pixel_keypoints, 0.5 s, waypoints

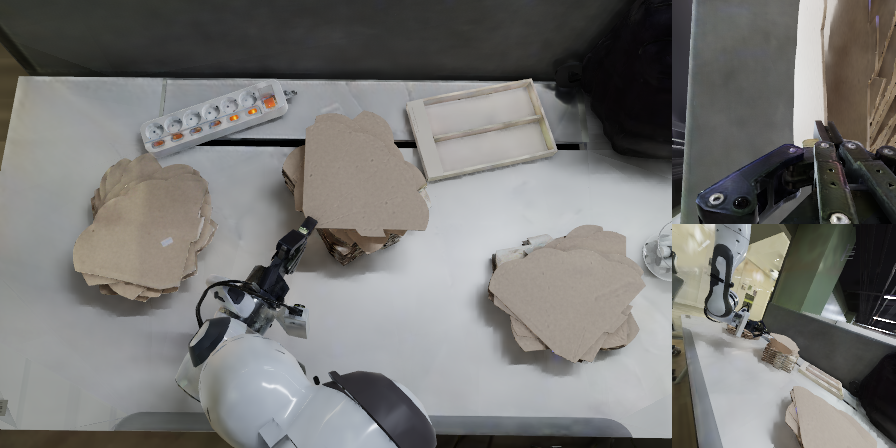R -48 2 1080, 53 -78 34, -4 38 93, 3. Camera 1193, 0 -30 -95

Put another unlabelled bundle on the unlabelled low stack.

R508657478553579478551583474
